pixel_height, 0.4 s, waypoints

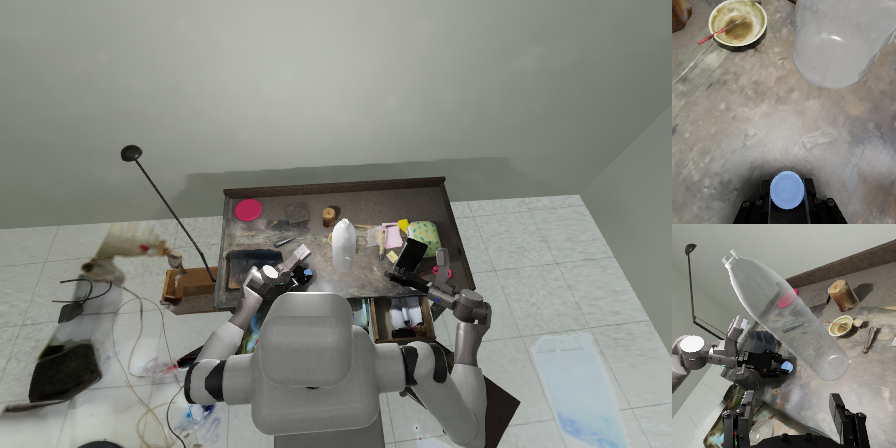R 185 1052 460, -80 25 54, 55 65 52, 70. L -126 1254 544, 51 77 39, 62 0 -79, 30. Camera 1270, -1 85 53, 100 1 0

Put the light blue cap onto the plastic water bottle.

R391272224495493509500 L308271058510500494484
